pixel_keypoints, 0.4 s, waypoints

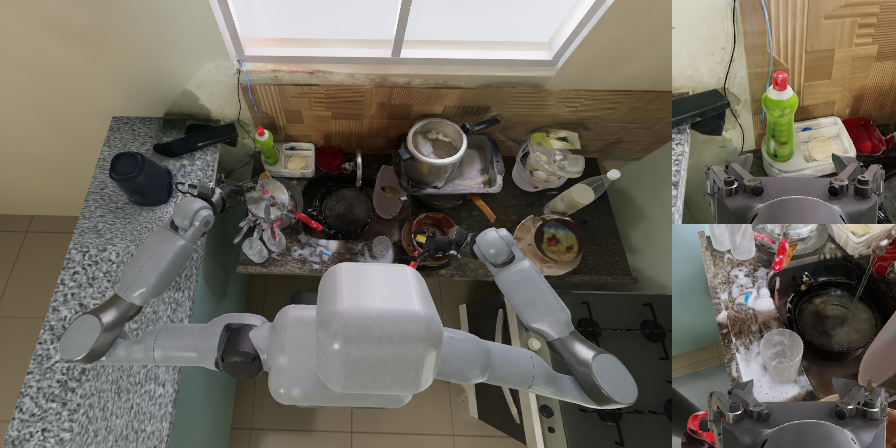R 249 72 1089, -58 6 81, 35 -88 31, 89. L -304 -172 1069, 25 -56 79, 96 26 -12, 89. Camera 1197, -1 -35 -94

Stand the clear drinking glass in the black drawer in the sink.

R590529514558554510565511513
